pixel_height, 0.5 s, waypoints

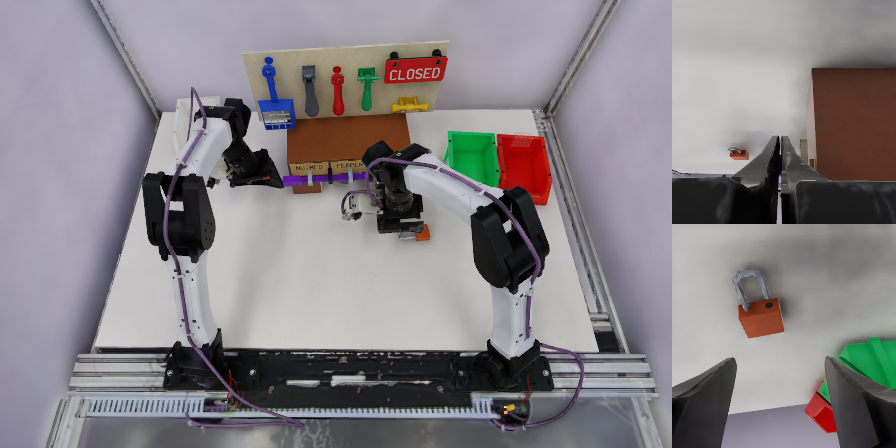R 160 880 509, 11 99 13, -2 -13 99, 68. L -169 864 596, 26 97 -1, -4 2 100, 0. Camera 957, -2 87 49, 100 3 0

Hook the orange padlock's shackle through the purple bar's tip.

R421222064486489482501 L285182095502499499500
